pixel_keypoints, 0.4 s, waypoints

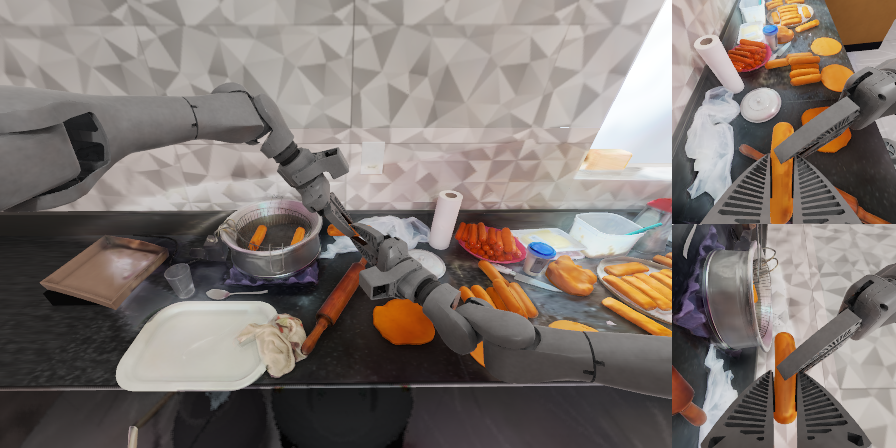R 51 23 704, -50 -44 74, -1 -86 -51, 29. L 35 10 706, 55 64 53, 0 64 -77, 27. Base. Camera 620, 0 -84 -55

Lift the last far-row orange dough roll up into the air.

R555557472524533481525501468 L485454511512509516511494507 B499500500
